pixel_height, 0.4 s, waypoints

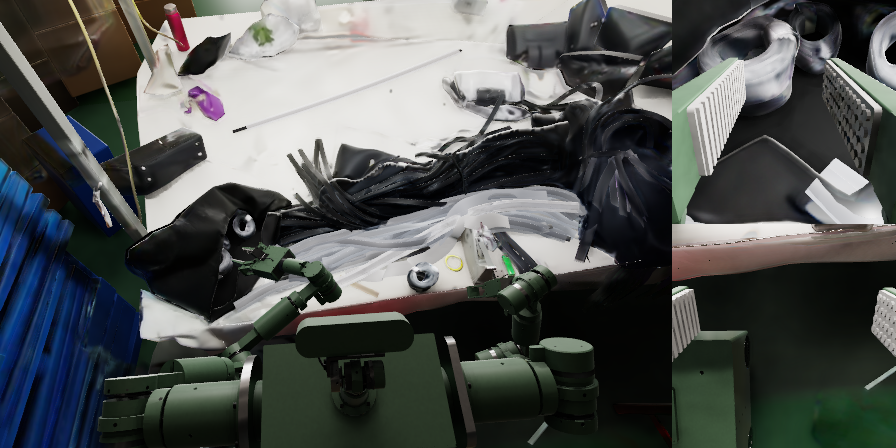R 430 1139 475, -4 96 29, 100 2 5, 85. L -317 1152 613, -73 54 42, 51 3 86, 43. Camera 1277, -1 84 54, 100 1 0

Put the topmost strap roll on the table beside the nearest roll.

L237258127506495504502
